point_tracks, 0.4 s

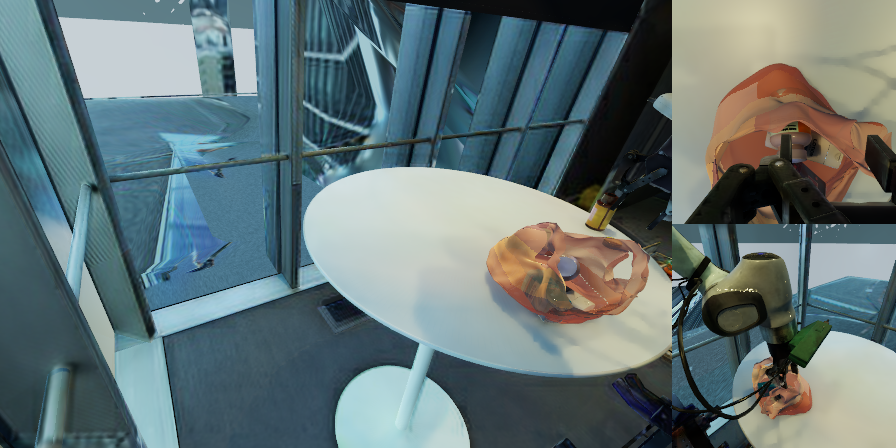R 539 -17 585, -12 74 66, 61 58 -54, 57. Camera 449, 6 -86 -51
0: (690.5, 156.1, 0.506)
1: (611.5, 202.7, 0.606)
2: (658.5, 226.9, 0.564)

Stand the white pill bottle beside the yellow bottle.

0: (684.5, 172.0, 0.466)
1: (598.9, 215.1, 0.570)
2: (645.7, 243.7, 0.531)
